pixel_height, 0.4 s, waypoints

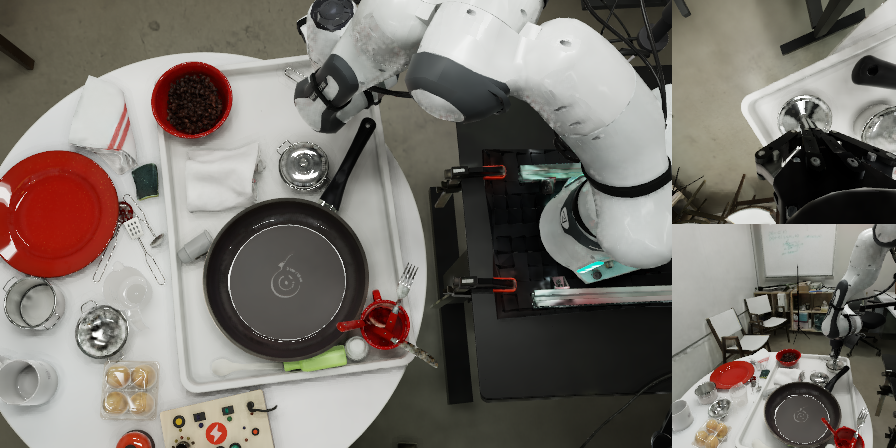R -2 1439 586, 2 100 1, -29 2 -96, 2. Camera 1497, 0 98 22, 100 0 0

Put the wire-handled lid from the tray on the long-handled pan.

R334094052499500502498
